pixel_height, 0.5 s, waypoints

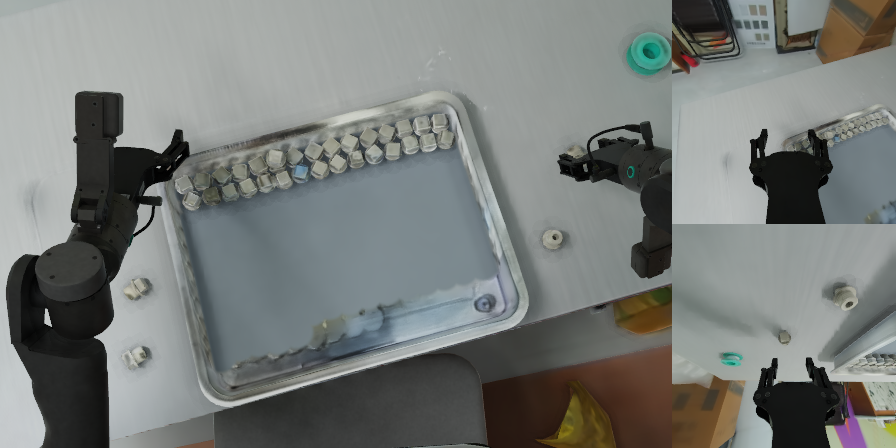R 331 1059 336, -17 89 43, -93 0 -37, 50. L -225 933 319, 7 60 80, 100 1 -9, 72. Camera 1134, 0 98 22, 100 0 0

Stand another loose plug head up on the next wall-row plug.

R593162050505493501501
